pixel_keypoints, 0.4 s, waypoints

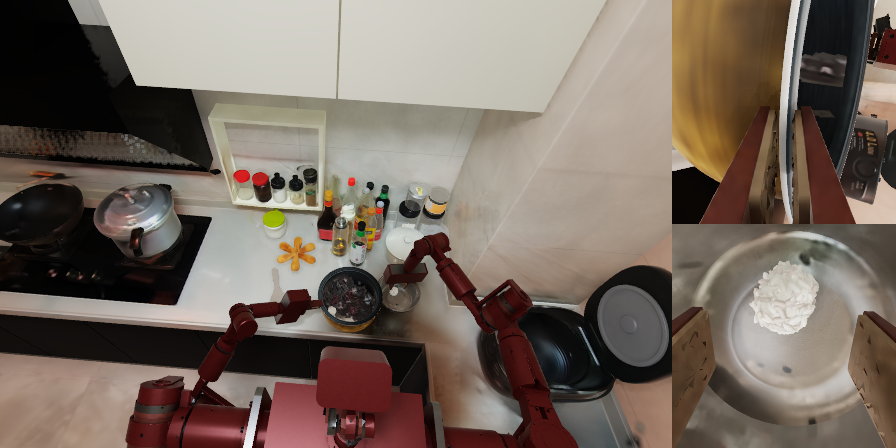R 240 241 1308, -12 58 81, 99 -2 16, 47. L -62 283 1180, 83 4 55, 42 -69 -59, 4. Camera 1224, 3 -64 -77

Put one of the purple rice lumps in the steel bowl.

R562550437543579436562572445 L452624500483617503482621497
